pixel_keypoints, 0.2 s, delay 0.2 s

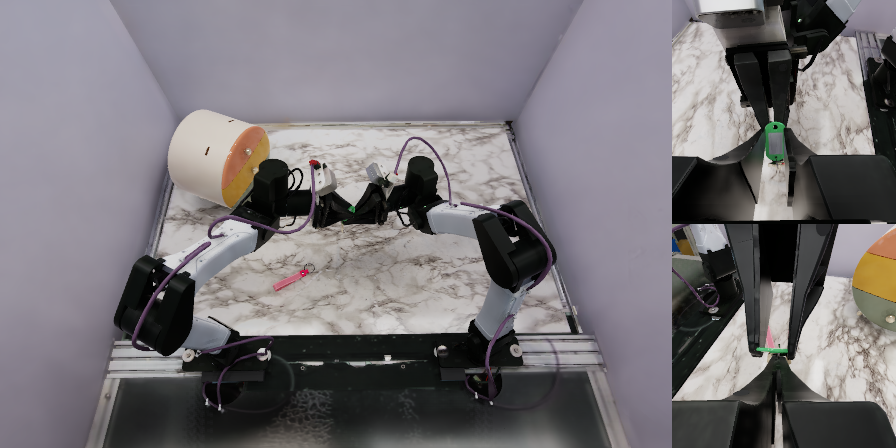R 28 -13 888, -96 25 -14, -29 -82 50, 2. L 25 -35 849, 97 -6 22, 17 85 -51, 20. Camera 954, 0 -50 -87

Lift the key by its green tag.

R558473500514501496509482504 L459481499513486500509468496
